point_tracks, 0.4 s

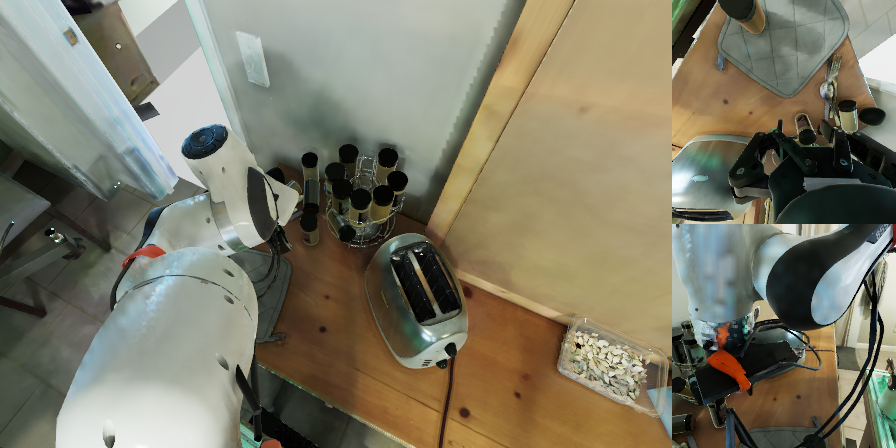R -121 23 810, 18 39 90, -39 -81 43, 68. Camera 853, 0 -48 -88
0: (261.7, 211.5, 0.701)
1: (288.1, 250.9, 0.791)
2: (275.1, 218.5, 0.829)

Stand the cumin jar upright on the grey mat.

0: (279.2, 198.4, 0.732)
1: (302.7, 238.3, 0.820)
2: (290.2, 207.3, 0.859)
